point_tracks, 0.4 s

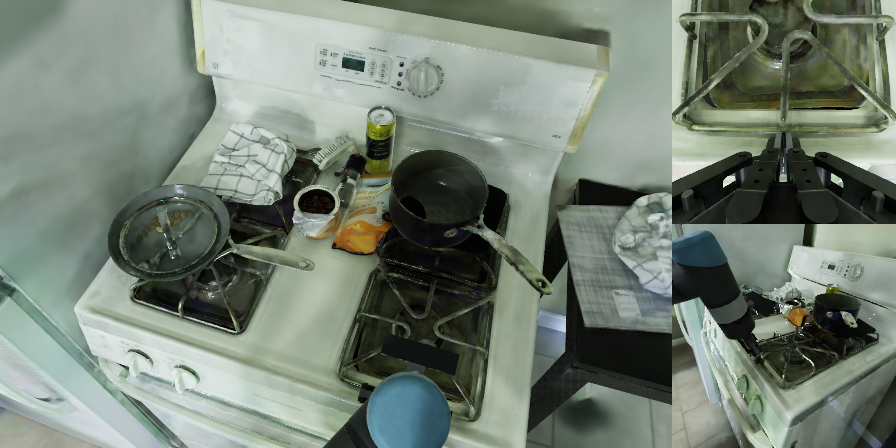R 98 262 725, 11 30 95, 95 24 -19, 1. Camera 778, 0 -60 -80
0: (405.4, 407.7, 0.612)
1: (396.2, 401.8, 0.727)
2: (410.4, 406.3, 0.723)

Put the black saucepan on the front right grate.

0: (408.3, 396.9, 0.621)
1: (399.5, 392.7, 0.737)
2: (412.8, 396.9, 0.733)
